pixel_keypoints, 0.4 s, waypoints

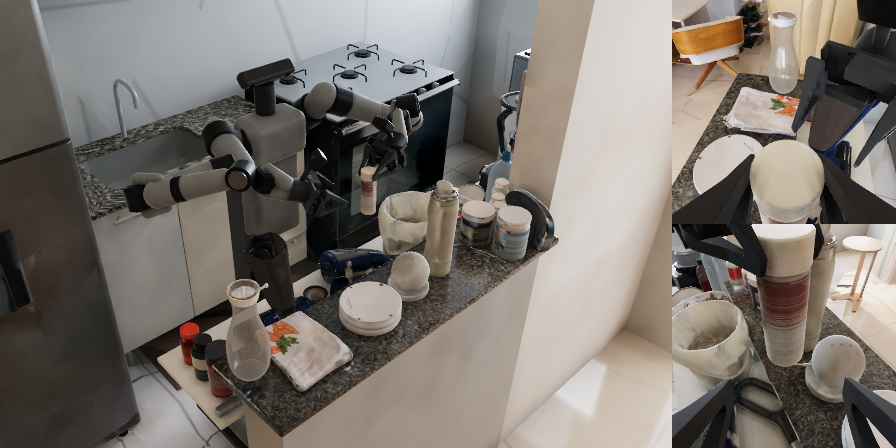R 8 -67 1656, 91 12 41, 28 54 -79, 66. L 80 -123 1646, -58 70 -41, -79 -35 51, 39. Camera 1284, 0 -83 -56

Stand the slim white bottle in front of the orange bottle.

R486443512523441514535469511 L558379500529424494536427506
